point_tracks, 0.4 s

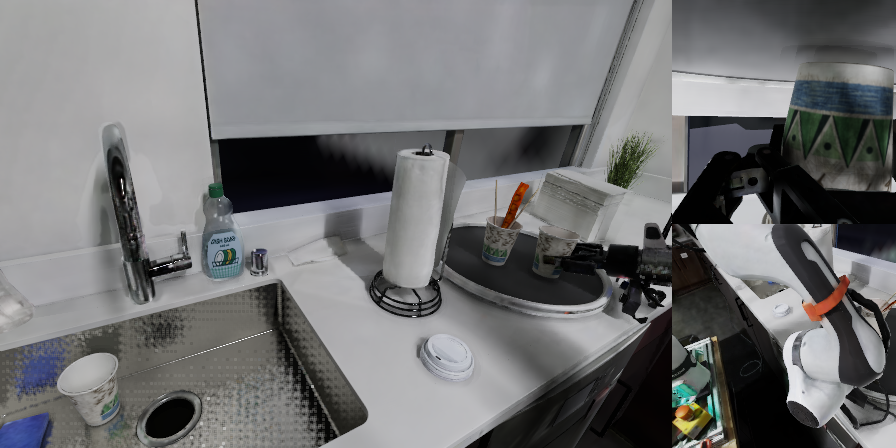R 538 76 821, -72 -6 69, -68 28 -68, 72. Camera 461, 5 -91 -42
0: (611.0, 260.3, 0.738)
1: (553.0, 247.9, 0.853)
2: (544.7, 260.4, 0.790)

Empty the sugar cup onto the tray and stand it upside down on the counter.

0: (614.6, 242.0, 0.736)
1: (549.7, 235.0, 0.833)
2: (552.8, 249.6, 0.758)
